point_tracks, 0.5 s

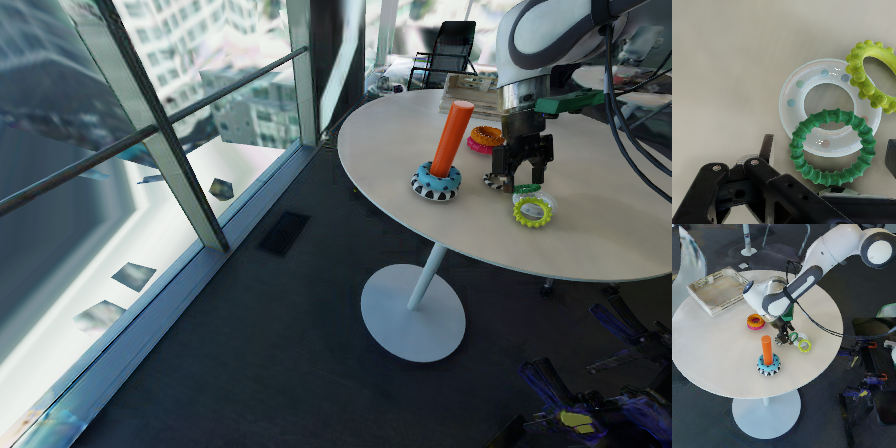R 421 -81 574, 21 95 24, -93 27 -26, 84. Camera 378, 1 -69 -72
0: (522.8, 132.5, 0.545)
1: (541.0, 182.7, 0.587)
2: (506.7, 193.5, 0.560)

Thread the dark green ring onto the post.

0: (521.9, 132.7, 0.545)
1: (533.9, 184.8, 0.583)
2: (513.0, 191.5, 0.566)
